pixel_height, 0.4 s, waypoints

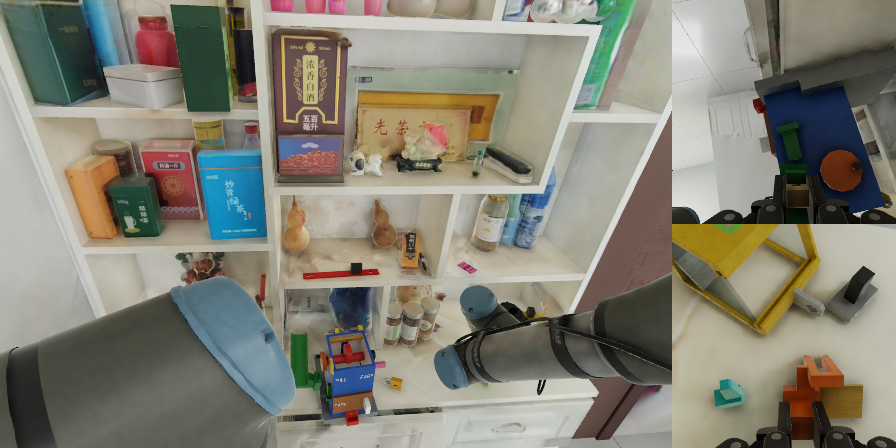R 472 786 659, 50 84 20, 37 0 -93, 17. L -94 678 500, 87 46 19, -9 -22 97, 16. Camera 817, 2 50 87, 100 -3 0

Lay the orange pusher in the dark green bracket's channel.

R501360032500499501483 L289382134476490484484
